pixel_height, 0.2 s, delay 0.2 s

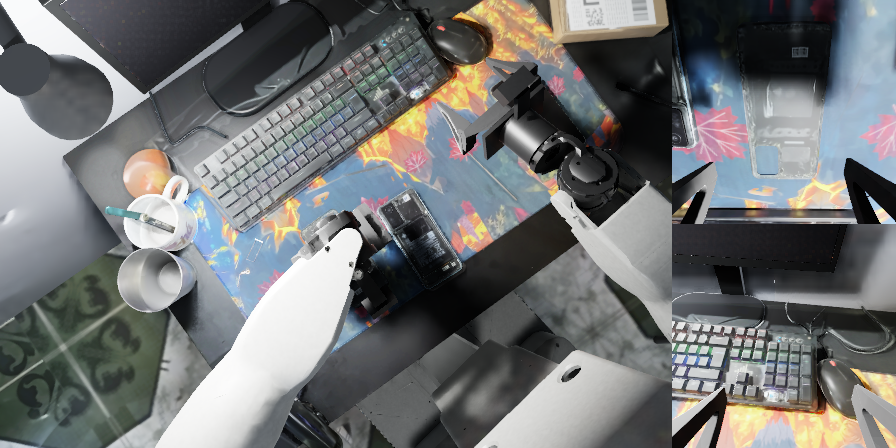R 186 750 247, -60 39 70, 75 -4 66, 89. L 9 835 19, 1 100 0, -81 1 -59, 88. Camera 904, 0 100 7, 100 0 0

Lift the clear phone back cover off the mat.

R468087155500500500499 L341250061500500500502
